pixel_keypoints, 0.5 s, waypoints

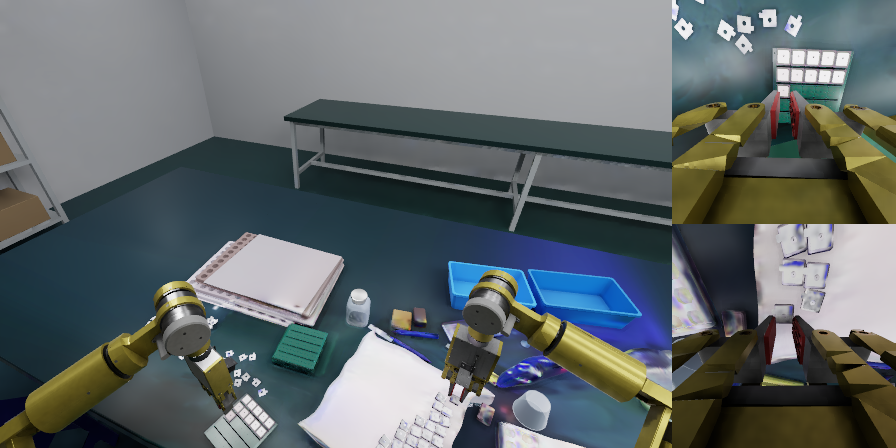R 291 402 766, 0 84 55, -85 -29 44, 19. L -253 408 725, 3 82 57, 78 34 -53, 11. Base. Camera 809, 0 -83 -55

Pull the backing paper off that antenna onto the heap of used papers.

R634684487625735492614727484 L398703513427743520415733524 B500500500
